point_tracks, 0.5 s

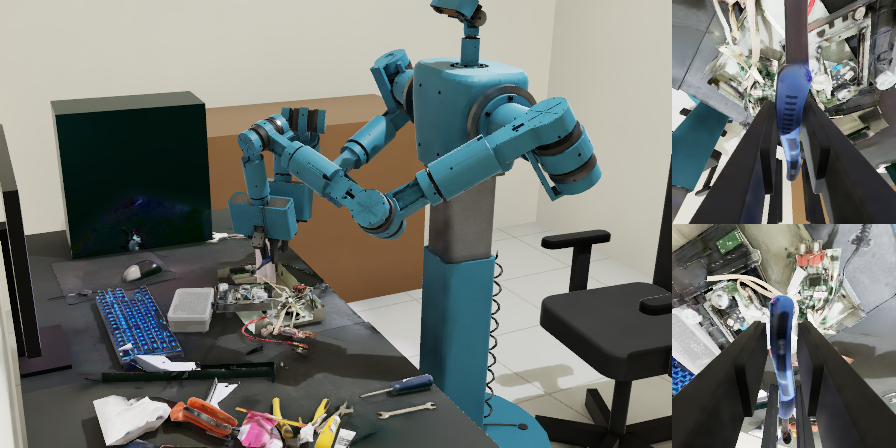R -134 51 1894, -6 98 18, 94 12 -32, 19. L -151 74 1838, 9 81 57, -94 -12 32, 15. Camera 863, 0 -94 -34
0: (282.0, 195.3, 1.872)
1: (272.0, 244.5, 1.900)
2: (287.0, 246.5, 1.888)
10: (262.3, 213.3, 1.769)
11: (263.1, 255.3, 1.844)
12: (277.0, 257.3, 1.833)

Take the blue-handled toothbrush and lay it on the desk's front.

0: (282.7, 184.1, 1.880)
1: (270.2, 232.7, 1.911)
2: (290.3, 235.6, 1.894)
10: (259.8, 218.6, 1.745)
11: (264.0, 261.4, 1.817)
12: (272.0, 262.7, 1.811)
